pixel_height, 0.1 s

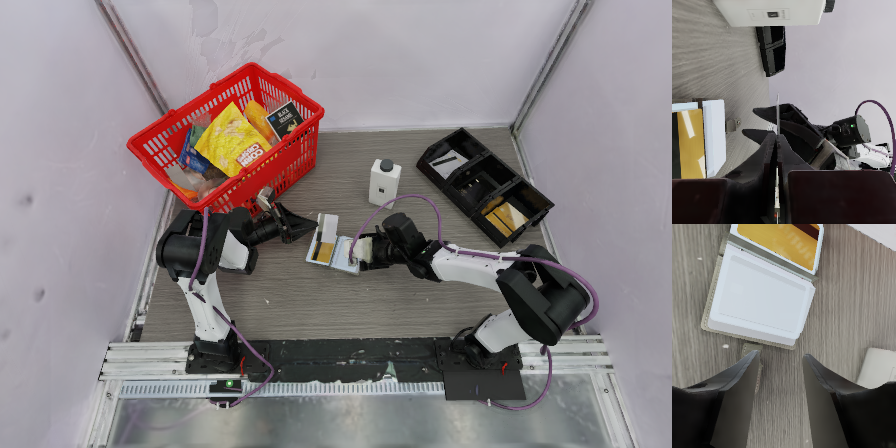R 56 895 439, -68 64 37, 1 -49 87, 39. L -91 843 494, 88 7 47, 8 -100 0, 0. Camera 952, -3 86 50, 100 3 0

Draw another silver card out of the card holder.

R361242085524487507501 L313225107499502499499
